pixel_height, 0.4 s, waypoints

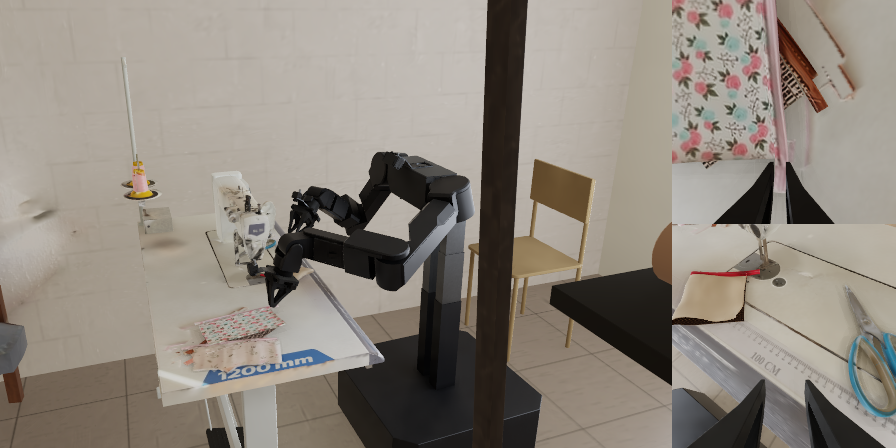R -147 734 1935, -47 58 -67, -82 0 58, 30. L -176 773 1476, -32 94 -15, -44 -1 90, 9. Base. Camera 805, 0 34 94, 100 0 0

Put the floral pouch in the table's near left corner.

R294231071500500500501 L329303044500537500491 B500500500
